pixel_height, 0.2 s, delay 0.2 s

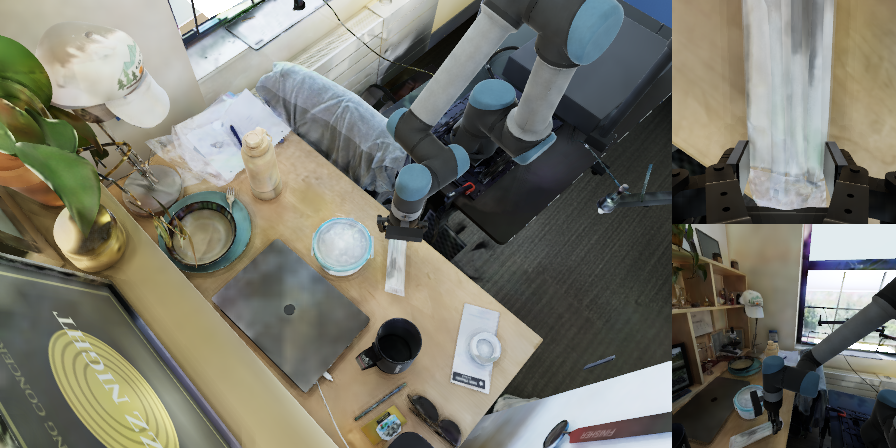R 173 1154 556, 0 100 0, -99 0 13, 44. Camera 1208, 0 89 46, 100 0 0

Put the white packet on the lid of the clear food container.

R388221141500527500460
